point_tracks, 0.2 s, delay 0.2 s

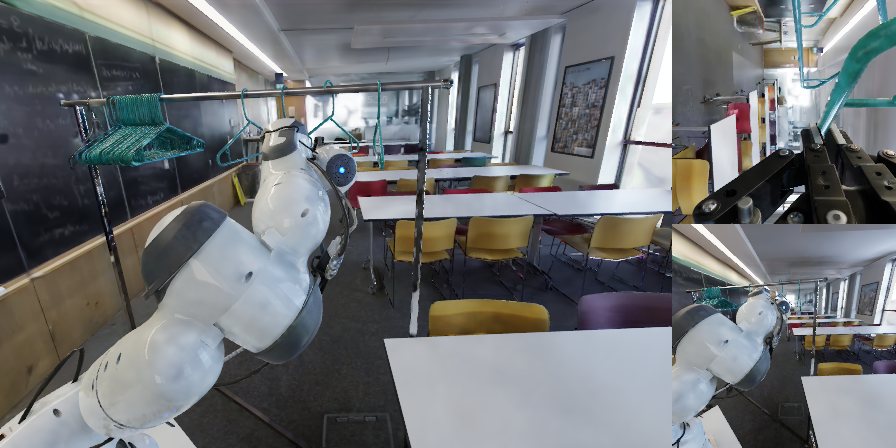R -63 -203 998, -22 -26 94, -1 -96 -27, 9. Camera 772, -3 -95 -31
0: (322.6, 160.6, 0.885)
1: (315.5, 162.1, 1.002)
2: (315.2, 152.5, 0.994)

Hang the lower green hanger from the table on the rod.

0: (322.9, 161.3, 0.886)
1: (315.8, 162.1, 1.002)
2: (315.6, 154.1, 0.996)
